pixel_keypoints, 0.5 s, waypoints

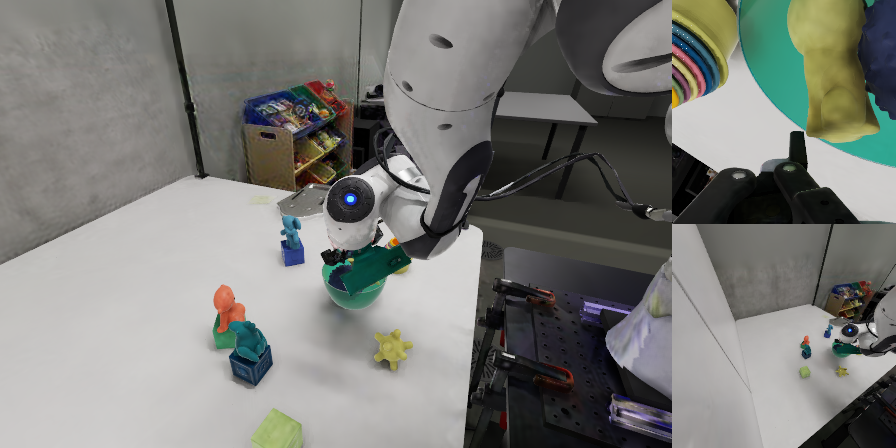R 39 70 806, 5 31 95, -89 44 -9, 51. Camera 571, 0 -86 -50

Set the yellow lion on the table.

R517529525532536522502558521
